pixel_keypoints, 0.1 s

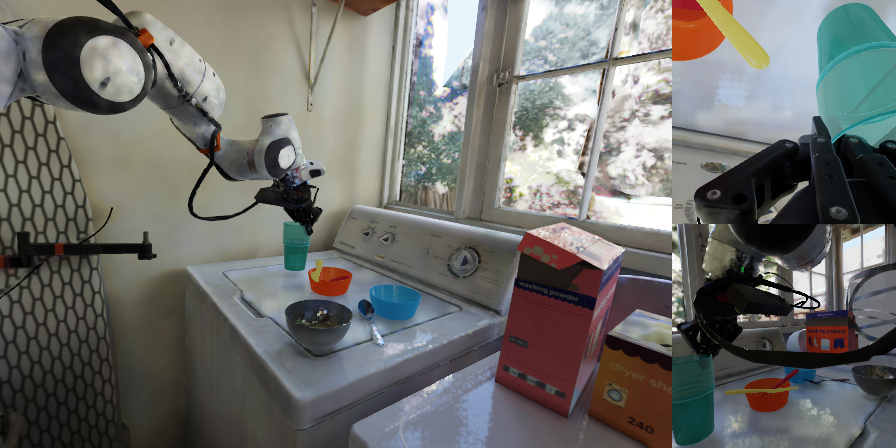R -82 20 980, 19 82 54, -82 -16 54, 6. Camera 320, 7 -99 -16

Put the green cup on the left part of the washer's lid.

R463465507476516509471515504
